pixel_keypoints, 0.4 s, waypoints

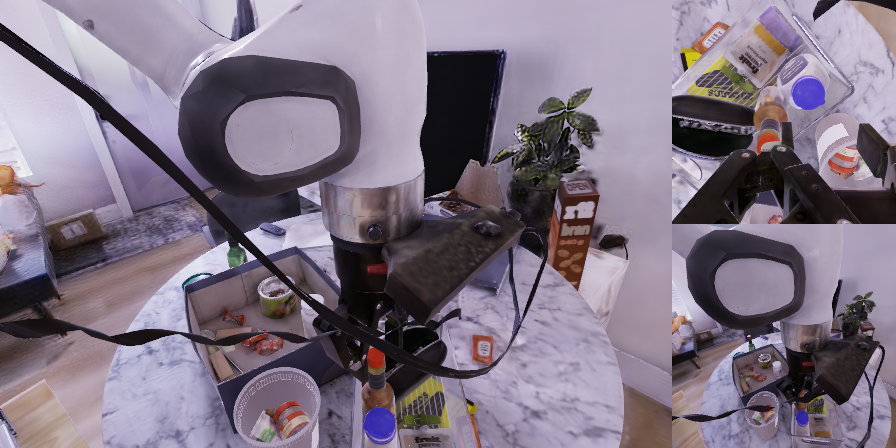R 46 147 400, 8 88 46, -74 36 -57, 53. Camera 568, -9 -88 -46

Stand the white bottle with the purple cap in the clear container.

done
